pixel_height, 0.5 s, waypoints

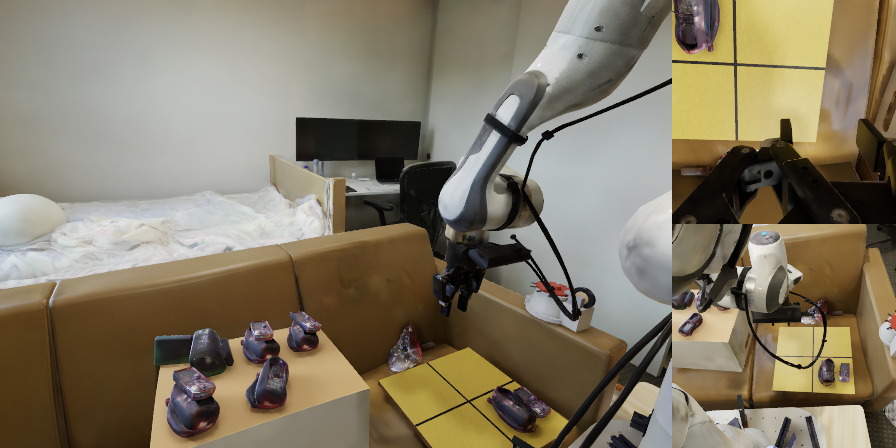R 268 391 660, -6 100 0, -88 -5 -48, 49. Camera 776, 0 28 96, 100 0 0

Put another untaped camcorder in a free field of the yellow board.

R378317417495493497499
